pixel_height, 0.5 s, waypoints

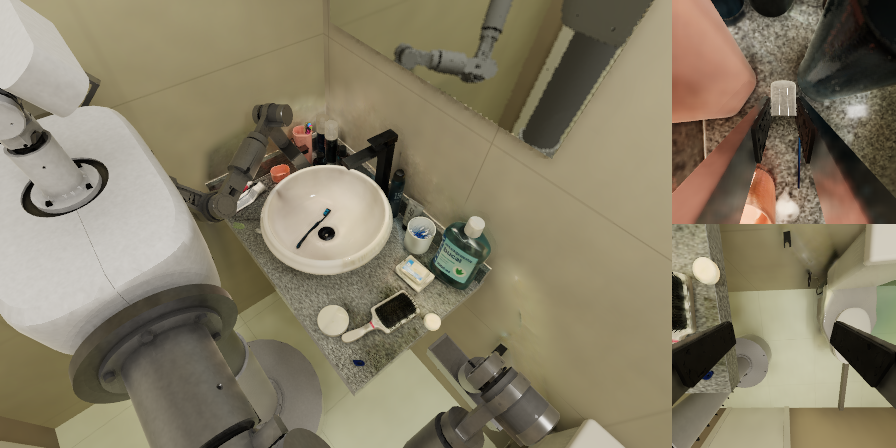R 264 828 186, 18 97 16, 59 2 -81, 94. L -109 938 939, 34 92 21, 56 -2 -83, 22. Camera 955, 0 80 60, 100 0 0

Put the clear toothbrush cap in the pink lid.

R459385128500500500500 L302166043500500500495
